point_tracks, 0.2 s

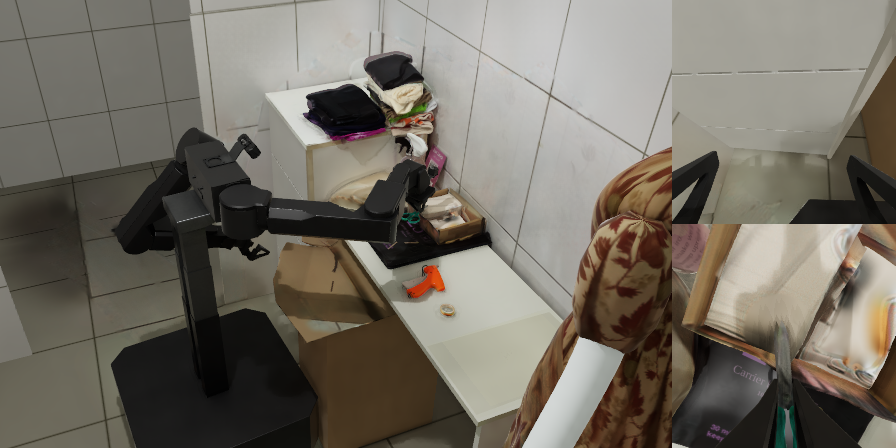R 269 -50 2099, 21 65 73, 74 38 -55, 11. L -279 74 2446, 72 17 67, 45 62 -64, 100. Base. Camera 1239, 0 -83 -56
0: (415.2, 182.5, 2.011)
1: (415.8, 206.7, 2.107)
2: (423.7, 210.3, 2.090)
10: (235.1, 238.9, 2.366)
11: (267.6, 254.2, 2.408)
12: (255.5, 233.7, 2.485)
base: (0.000, 0.000, 0.000)

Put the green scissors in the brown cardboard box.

0: (422.5, 182.6, 2.011)
1: (425.5, 207.6, 2.103)
2: (430.3, 210.1, 2.091)
10: (235.1, 238.9, 2.366)
11: (267.6, 254.3, 2.408)
12: (255.6, 233.8, 2.485)
base: (0.000, 0.000, -0.001)
